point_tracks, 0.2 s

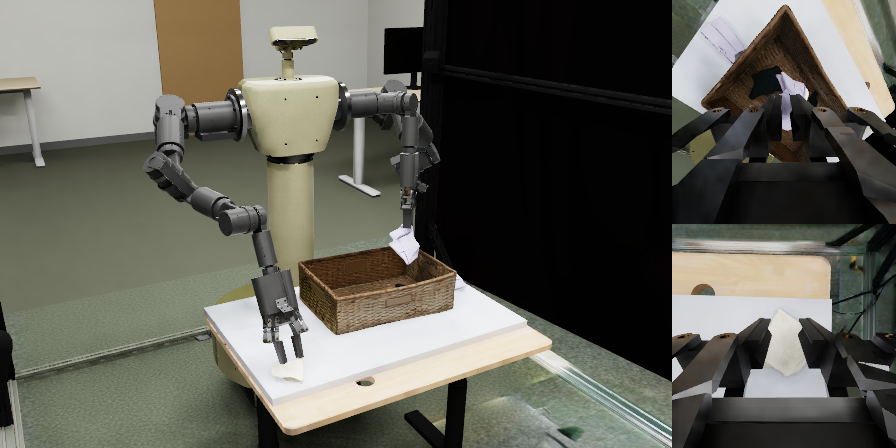R -109 313 1512, 24 97 -3, -86 20 -47, 31. L 209 -5 1833, 0 99 17, -28 16 -94, 8. Camera 874, 0 -94 -34
0: (278.6, 306.1, 1.516)
1: (300.0, 351.8, 1.524)
2: (281.1, 358.1, 1.500)
10: (409.1, 181.0, 1.812)
11: (407.2, 223.1, 1.820)
12: (408.9, 221.5, 1.847)

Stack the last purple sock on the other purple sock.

0: (278.7, 306.0, 1.516)
1: (300.4, 351.6, 1.524)
2: (280.7, 358.2, 1.499)
10: (445.1, 157.5, 1.825)
11: (449.2, 199.0, 1.827)
12: (448.9, 198.5, 1.846)
